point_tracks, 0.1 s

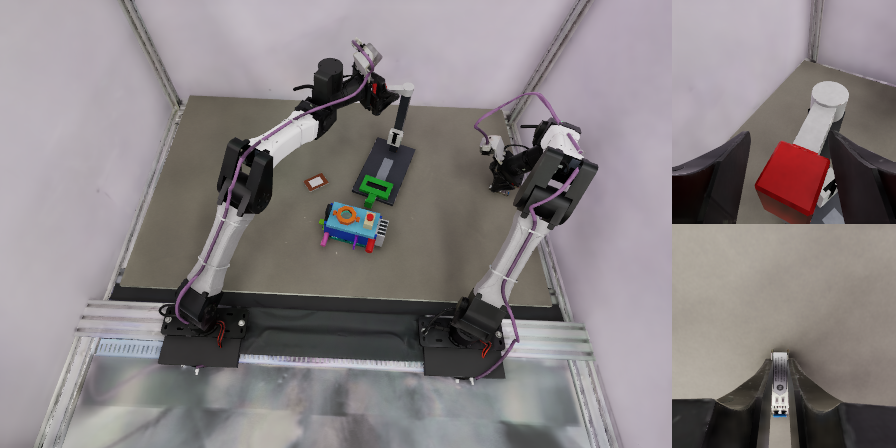R 474 -114 1048, -47 24 85, 45 -77 46, 12. L 137 -361 924, 88 -43 23, 48 77 -42, 65. Camera 869, 2 -49 -87
0: (531.9, 171.1, 0.946)
1: (492.9, 189.7, 1.041)
2: (495.5, 182.0, 1.055)
10: (348.3, 103.1, 0.897)
11: (396.7, 97.3, 0.907)
12: (379.2, 77.7, 0.942)

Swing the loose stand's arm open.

0: (531.9, 171.1, 0.946)
1: (493.4, 188.2, 1.043)
2: (495.0, 183.4, 1.053)
10: (344.5, 104.5, 0.911)
11: (391.2, 97.8, 0.927)
12: (373.0, 79.7, 0.961)
